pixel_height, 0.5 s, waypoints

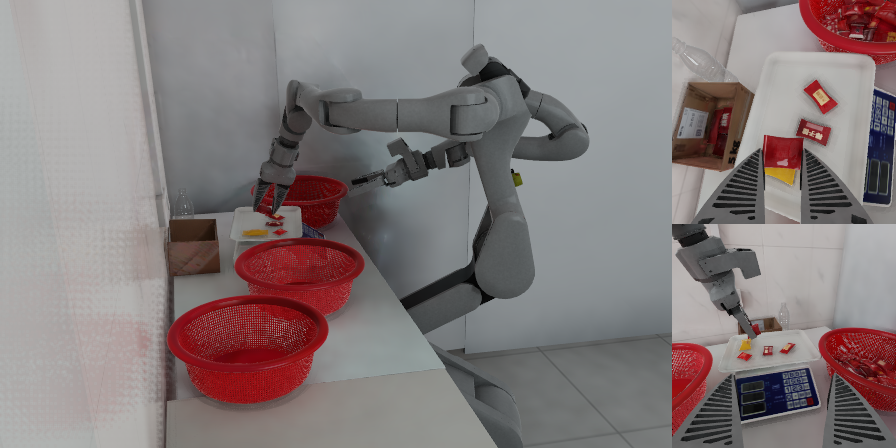R 53 646 2102, -92 38 10, 11 1 99, 119. L -217 687 2025, -33 91 25, 92 26 29, 50. Camera 868, 0 34 94, 100 0 0

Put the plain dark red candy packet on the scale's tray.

L255208166513484504495
